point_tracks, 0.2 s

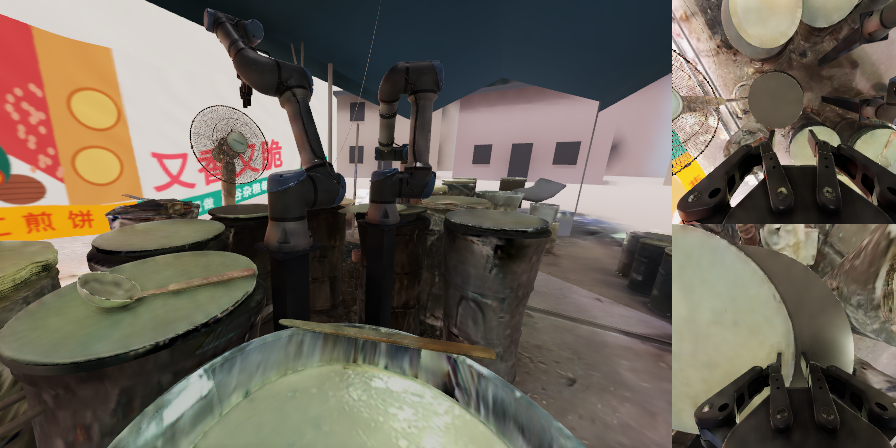R 404 -134 1506, 0 97 24, 100 0 1, 32. L -428 -571 1230, -1 97 23, 56 19 -81, 52. Camera 288, 0 -97 -23
0: (406.0, 180.6, 1.478)
1: (400.3, 201.2, 1.506)
2: (409.1, 201.2, 1.506)
10: (245.2, 77.6, 1.203)
11: (249.2, 103.7, 1.201)
12: (245.0, 106.5, 1.259)

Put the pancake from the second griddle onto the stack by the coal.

0: (406.3, 181.0, 1.477)
1: (400.5, 201.6, 1.506)
2: (409.4, 201.6, 1.506)
10: (245.2, 77.6, 1.203)
11: (249.2, 103.8, 1.201)
12: (245.0, 106.5, 1.259)
